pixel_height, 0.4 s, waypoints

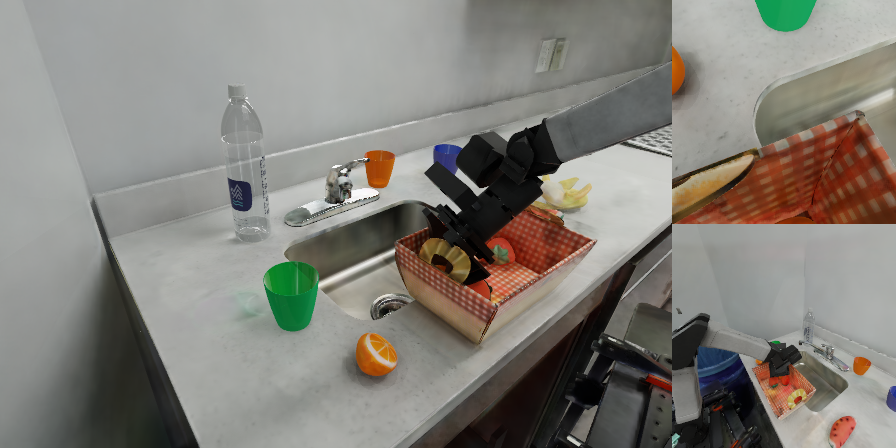R 166 386 480, -70 70 -16, -22 0 98, 42. Camera 418, 0 50 86, 100 -1 0

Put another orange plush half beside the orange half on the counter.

R460197183500499498494
